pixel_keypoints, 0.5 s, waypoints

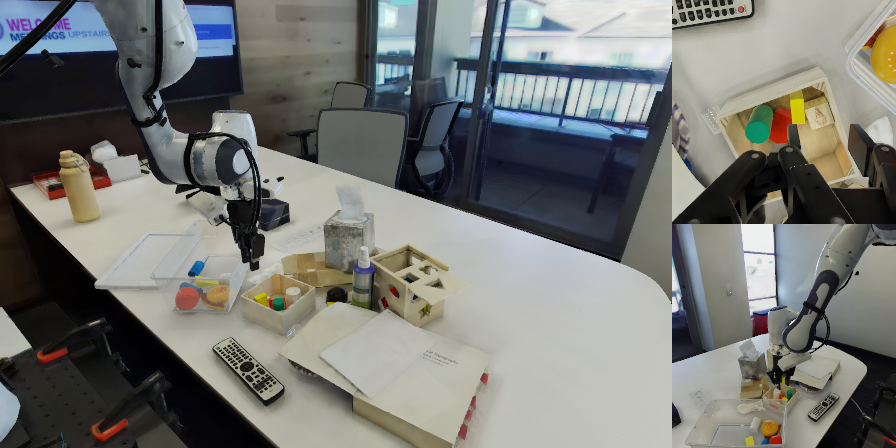R -201 89 964, 2 91 41, -57 -33 75, 41. Camera 649, -1 -90 -43

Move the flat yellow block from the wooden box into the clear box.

R418515515430590519419577511
